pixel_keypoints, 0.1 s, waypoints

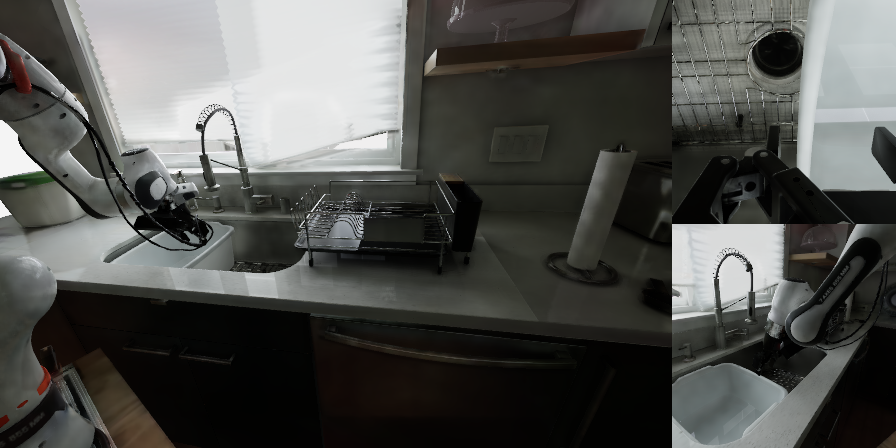R -482 63 945, 13 74 66, -97 -5 24, 70. Camera 417, -5 -92 -40

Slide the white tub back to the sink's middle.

R347493513374532512352530512
